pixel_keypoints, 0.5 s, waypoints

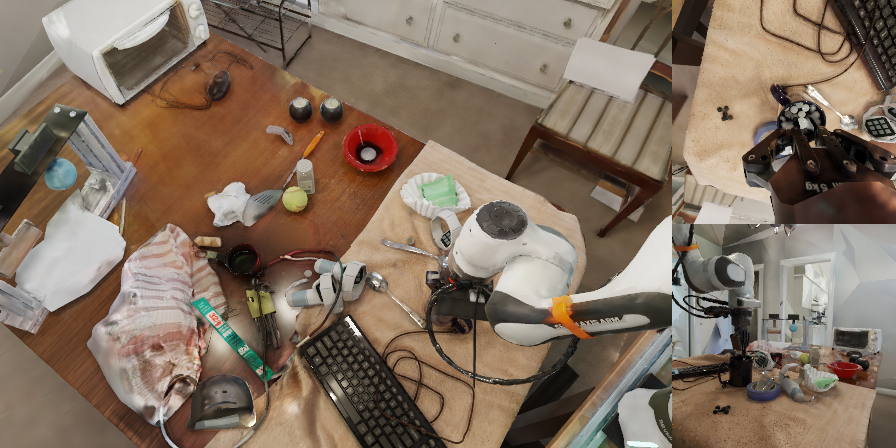R 243 149 983, 1 46 89, -99 -12 7, 21. Camera 1046, 0 -46 -89

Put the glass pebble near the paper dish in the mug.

R626583522618613520608611519
